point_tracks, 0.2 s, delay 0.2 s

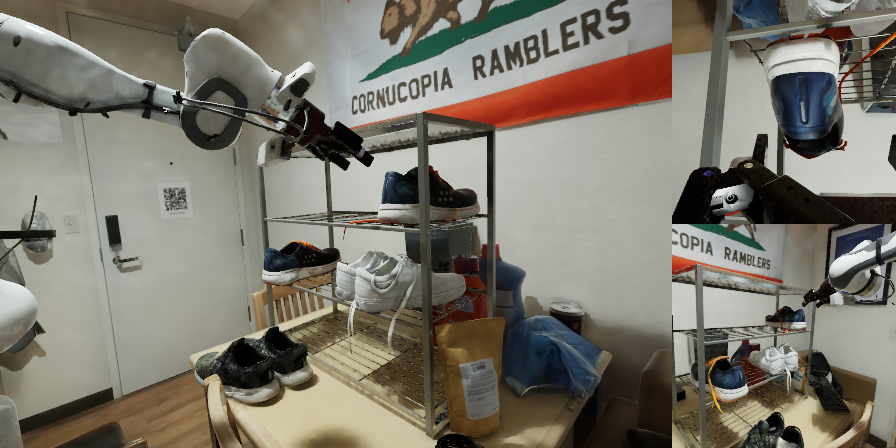R 46 -118 658, 77 48 43, -45 -7 89, 86. Camera 514, -6 -99 -12
0: (311.3, 129.5, 0.607)
1: (373.3, 162.9, 0.611)
2: (346.2, 167.5, 0.706)

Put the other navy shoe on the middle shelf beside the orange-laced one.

0: (313.9, 123.3, 0.602)
1: (376.8, 156.4, 0.606)
2: (348.9, 161.9, 0.701)
